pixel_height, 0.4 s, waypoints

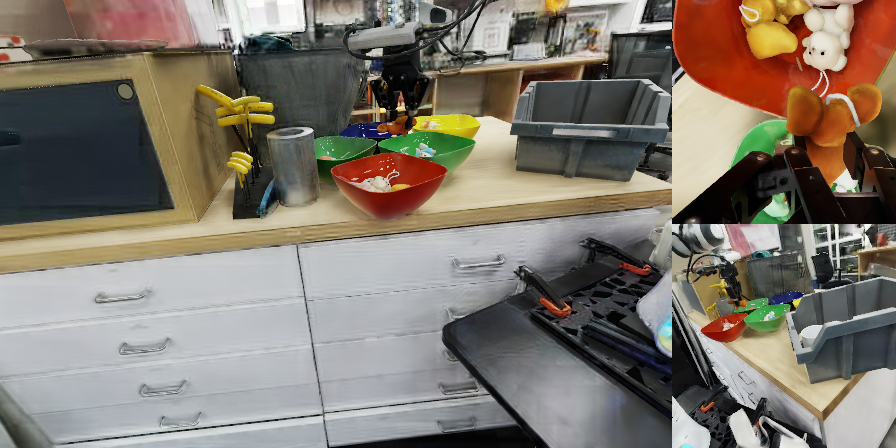R 127 153 713, 1 100 -3, -78 3 63, 31. Camera 309, -4 48 88, 100 8 0

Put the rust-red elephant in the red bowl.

R392144129503506502469
